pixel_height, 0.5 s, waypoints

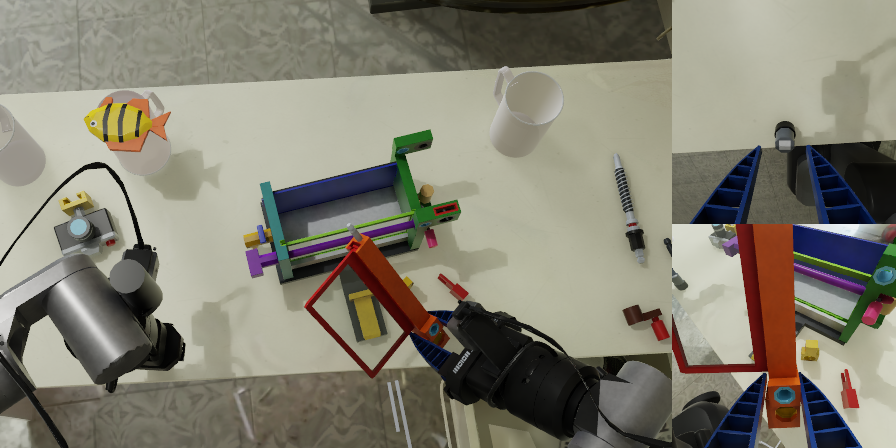R 118 1046 163, -65 60 47, 63 7 78, 31. L -247 1067 133, -1 100 -1, 100 1 -1, 44. Camera 1125, 0 96 28, 100 0 0

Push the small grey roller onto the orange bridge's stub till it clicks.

R427329079500500500481 L153357030500500500501
